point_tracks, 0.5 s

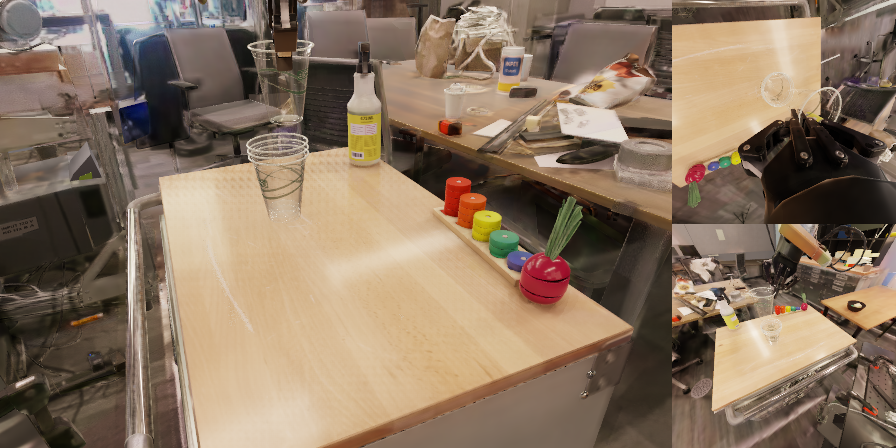R -70 -222 608, -5 62 78, -17 -78 60, 7. Camera 334, -3 -88 -47
0: (279.8, -35.8, 0.514)
1: (285.1, 65.2, 0.600)
2: (283.1, 54.0, 0.616)

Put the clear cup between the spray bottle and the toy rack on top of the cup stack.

0: (261.5, -35.4, 0.502)
1: (271.1, 69.0, 0.585)
2: (269.9, 57.8, 0.603)
